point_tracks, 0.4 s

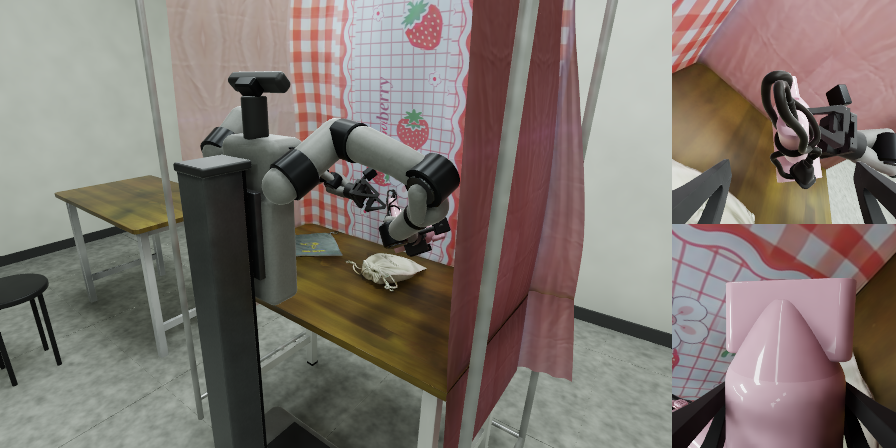R 260 33 1244, 45 -2 89, 30 94 -13, 66. L 147 -79 1367, 77 31 -56, -39 -45 -80, 75. Camera 651, 0 -94 -34
0: (408.9, 236.4, 1.137)
1: (415.7, 221.5, 1.250)
2: (424.9, 247.9, 1.239)
10: (351.4, 191.2, 1.433)
11: (375.0, 193.3, 1.328)
12: (383.7, 207.4, 1.405)

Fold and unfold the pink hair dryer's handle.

0: (408.0, 235.4, 1.139)
1: (418.2, 226.6, 1.248)
2: (422.7, 240.4, 1.242)
10: (351.8, 191.4, 1.433)
11: (375.5, 192.9, 1.328)
12: (384.4, 207.4, 1.404)
